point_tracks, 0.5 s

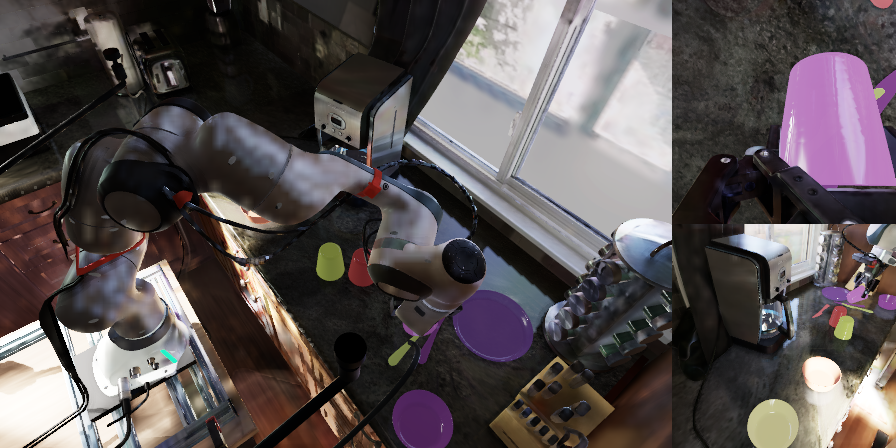R 184 202 915, -2 43 90, 100 1 2, 72. Camera 915, 0 -65 -76
0: (430.4, 300.4, 0.807)
1: (397.6, 314.3, 0.914)
2: (438.6, 314.4, 0.916)

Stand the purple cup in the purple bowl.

0: (432.5, 305.3, 0.761)
1: (410.0, 335.8, 0.849)
2: (434.8, 336.3, 0.849)
